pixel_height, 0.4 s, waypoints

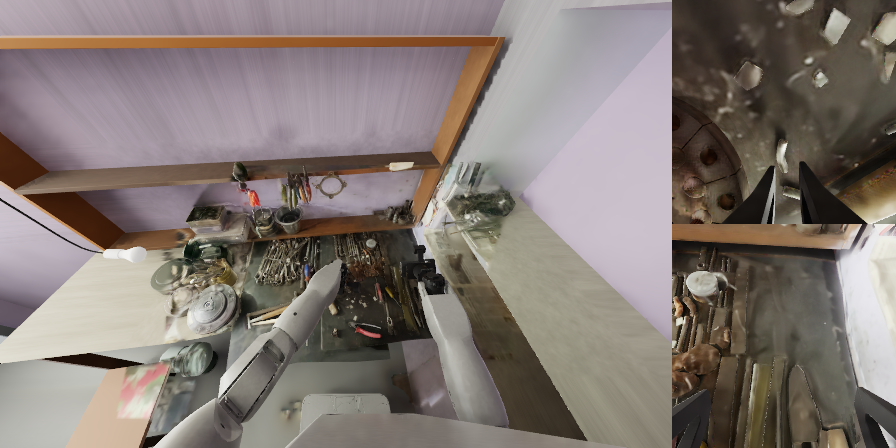R 344 725 446, 8 61 79, 99 -14 1, 89. L 9 896 392, 0 100 1, -22 1 -97, 15. Base. Camera 924, 0 73 69, 100 0 0

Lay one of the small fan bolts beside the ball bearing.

R413263200500500500500 L338292018499500500502 B500500500
